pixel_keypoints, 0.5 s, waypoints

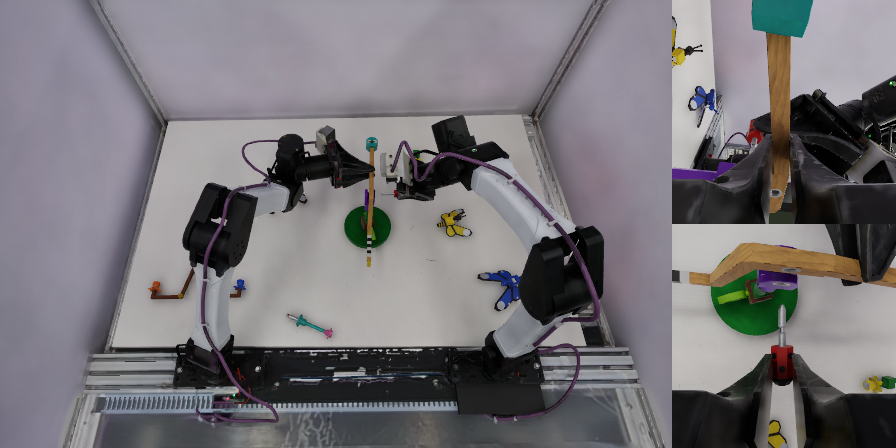R 147 -73 935, -69 18 70, -1 -97 24, 15. L 76 -127 956, 98 -17 11, -2 -61 -79, 12. Camera 968, -3 -48 -88

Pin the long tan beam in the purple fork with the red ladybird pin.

R609432500564460502563447499 L481436509531419514531428504
